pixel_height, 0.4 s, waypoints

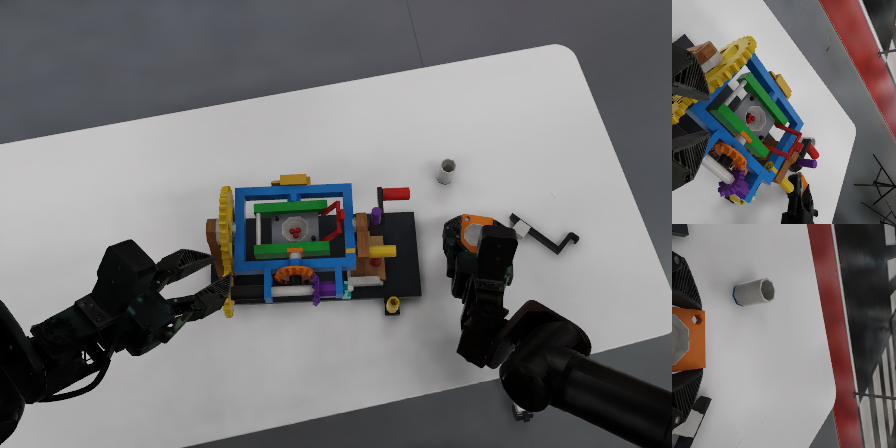R 235 1061 421, 13 51 85, 99 0 -15, 50. L -158 867 275, 54 62 57, 71 2 -70, 28. Camera 1099, 0 93 37, 100 0 0

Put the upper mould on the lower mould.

R480188194487491537486 L213290243545529493507
